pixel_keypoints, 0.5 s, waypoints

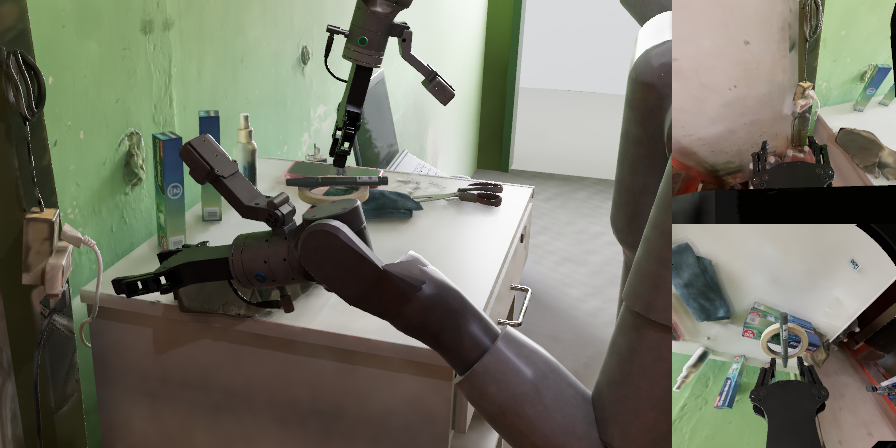R 4 -102 1321, -26 91 33, 11 37 -92, 40. L -211 52 998, -85 11 52, 46 -34 82, 72. Camera 572, 0 -93 -38

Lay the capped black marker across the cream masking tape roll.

R532252496506362498512381494 L396556500337547502282596498
